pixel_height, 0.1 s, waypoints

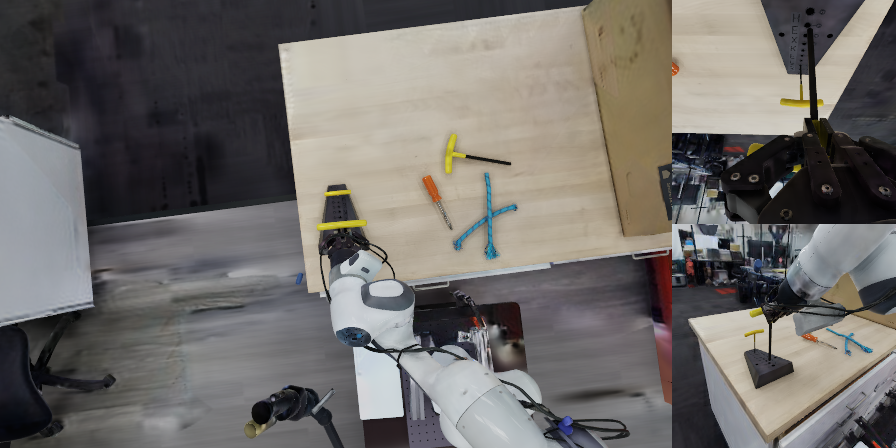R 16 1065 63, -6 73 69, -100 1 -9, 12. Camera 1271, 0 100 7, 100 0 0

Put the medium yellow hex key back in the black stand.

R343228198500501500489
